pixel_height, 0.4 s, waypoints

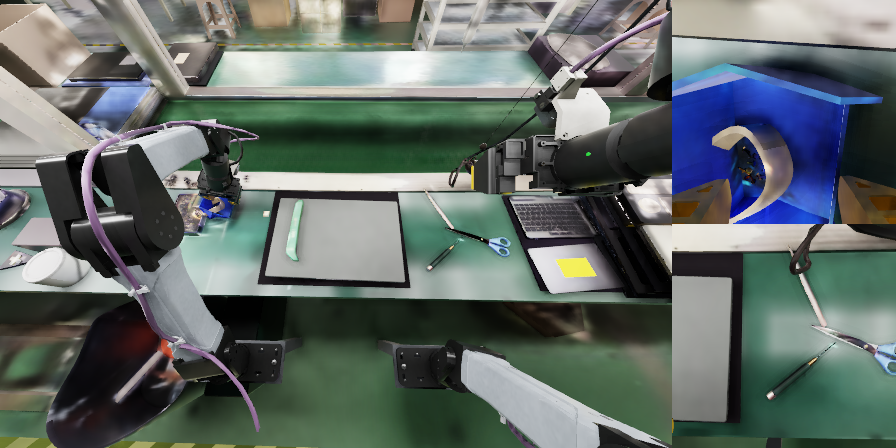R 270 258 207, -1 89 46, 100 2 -1, 93. L -356 521 357, -37 93 1, 93 37 -2, 45. Camera 561, -2 89 46, 100 2 0

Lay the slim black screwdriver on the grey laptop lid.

R514179303 L198193147523499504504
